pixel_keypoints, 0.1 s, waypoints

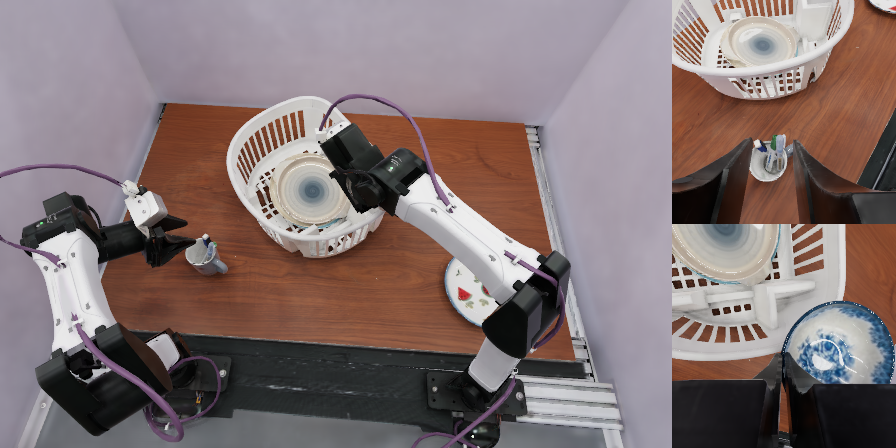R 61 -59 797, -5 -17 98, 84 -53 -5, 5. L -291 14 770, 77 -29 57, 53 78 -32, 40. Camera 906, 1 -49 -87

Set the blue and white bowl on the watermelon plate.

R569484504551469502559462502 L284541501356527502345495500
